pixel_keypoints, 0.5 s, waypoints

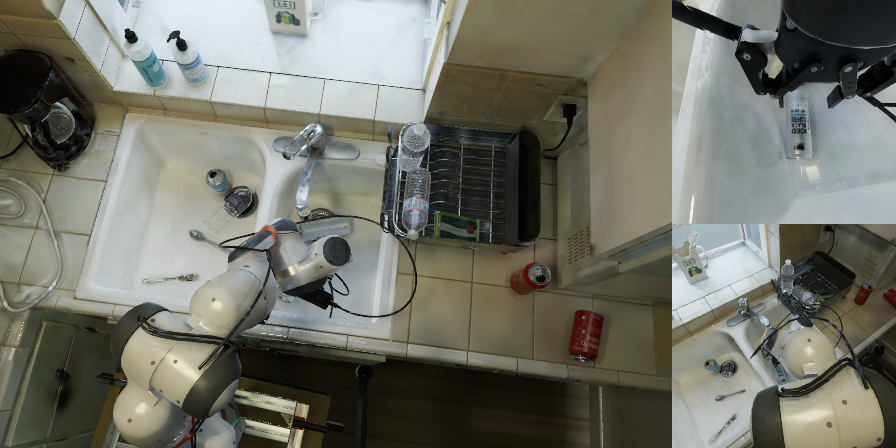R -94 127 1407, -29 19 94, 87 46 17, 76. Camera 1289, 0 -29 -96

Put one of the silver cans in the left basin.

R471562563448559558473577558
